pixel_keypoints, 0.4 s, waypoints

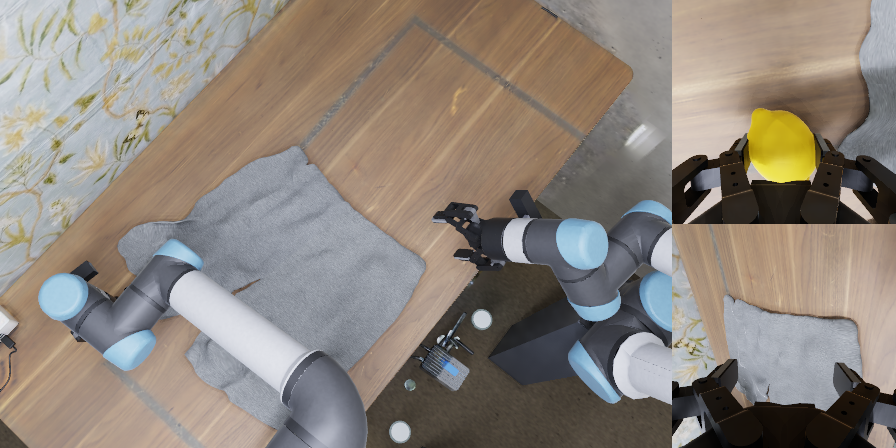R 209 22 1265, -62 -3 79, 51 74 43, 85. L -443 194 1368, 0 28 96, 76 -62 18, 52. Camera 1412, 0 -28 -96

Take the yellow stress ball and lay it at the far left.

R662522500597485499624550501 L264631504290637501277652507
